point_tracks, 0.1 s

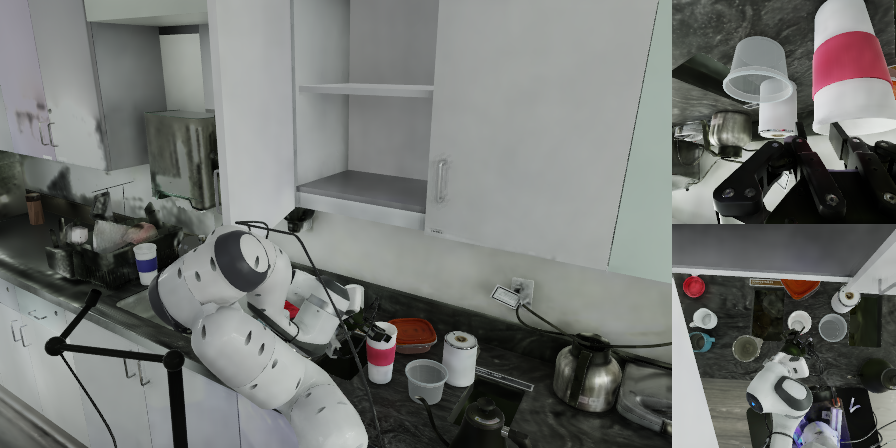R 131 307 1352, 73 49 48, -38 -29 88, 31. Camera 887, 0 -95 -31
0: (352.6, 317.7, 1.294)
1: (387.8, 339.7, 1.329)
2: (379.2, 330.6, 1.374)

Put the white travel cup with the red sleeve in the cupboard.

0: (358.5, 321.5, 1.307)
1: (393.1, 343.2, 1.342)
2: (384.5, 334.2, 1.386)
